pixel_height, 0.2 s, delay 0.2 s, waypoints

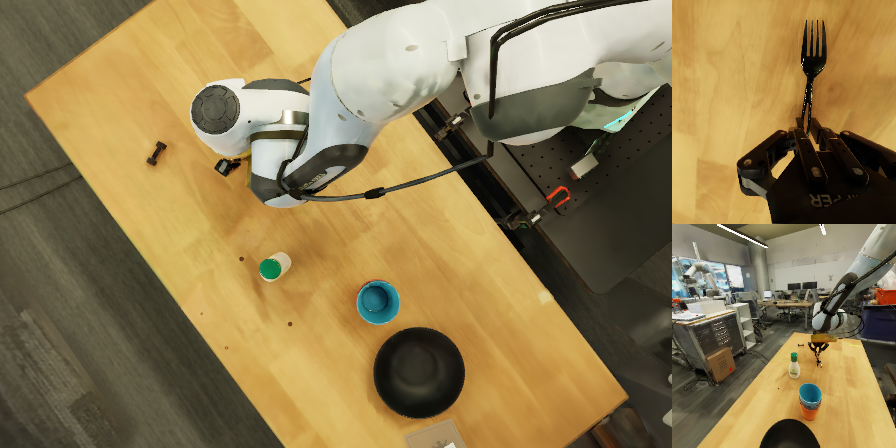R -158 1138 188, -1 100 0, -59 -1 -80, 14. Camera 1166, 1 100 4, 100 -1 0

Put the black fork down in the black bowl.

R274168089501502499486
